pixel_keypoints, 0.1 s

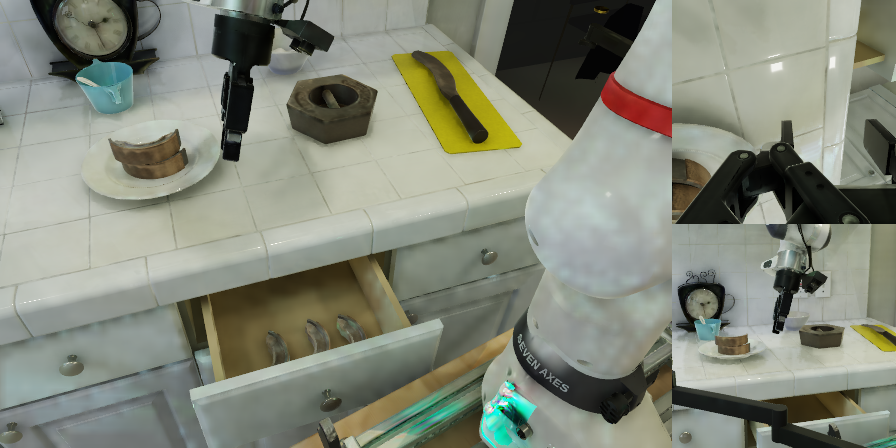R -142 -101 686, -18 93 33, 24 37 -90, 55. Camera 714, 1 -73 -69

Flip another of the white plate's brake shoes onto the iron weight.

R388221589354336555372354571
